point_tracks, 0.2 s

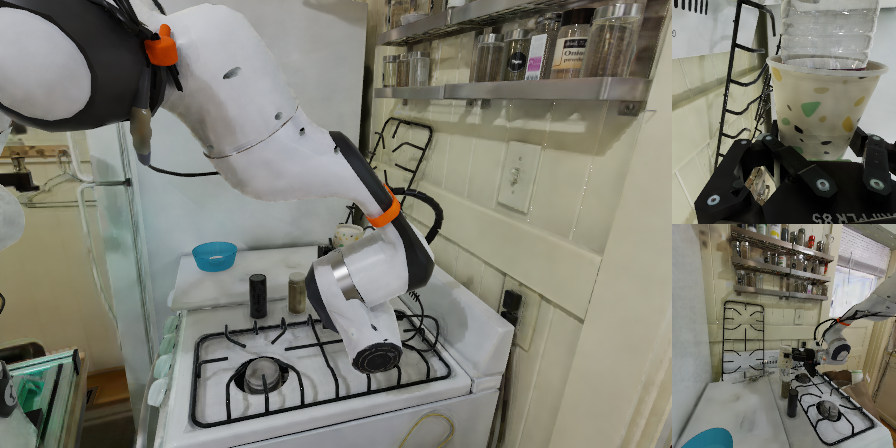R 24 42 810, -9 -42 91, -99 -3 -11, 71. Camera 496, 5 -94 -33
0: (354.5, 271.7, 0.702)
1: (367.4, 243.3, 0.816)
2: (326.5, 242.3, 0.805)

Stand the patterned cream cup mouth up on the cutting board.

0: (354.4, 278.1, 0.708)
1: (367.4, 248.3, 0.821)
2: (326.8, 247.9, 0.811)
